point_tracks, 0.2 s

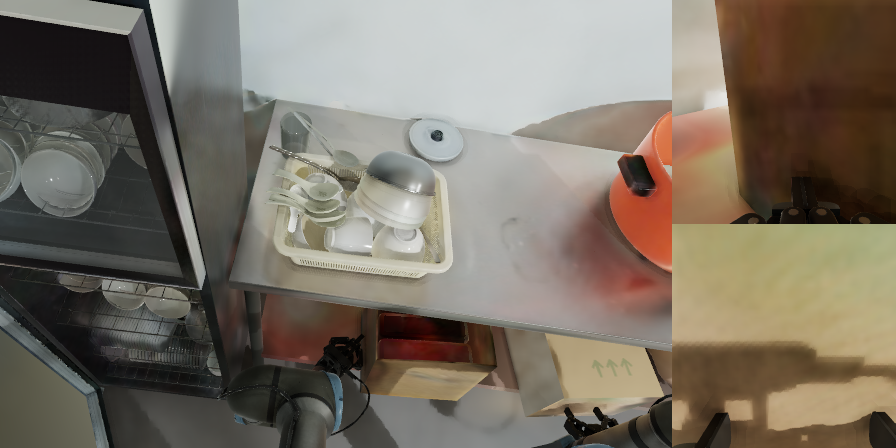R 722 545 1398, -9 -49 87, 99 3 12, 88. L 74 355 1461, 62 -45 64, 74 60 -30, 1. Camera 937, 11 -56 -82
0: (603.9, 444.5, 1.294)
1: (563.3, 408.6, 1.392)
2: (597.1, 408.0, 1.404)
10: (336.0, 363.7, 1.384)
11: (362.6, 341.1, 1.457)
12: (357.5, 336.6, 1.464)

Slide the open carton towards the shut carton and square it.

0: (601.5, 441.9, 1.298)
1: (561.6, 405.7, 1.395)
2: (595.5, 405.4, 1.407)
10: (339.4, 363.8, 1.382)
11: (366.0, 341.3, 1.456)
12: (360.8, 336.7, 1.462)
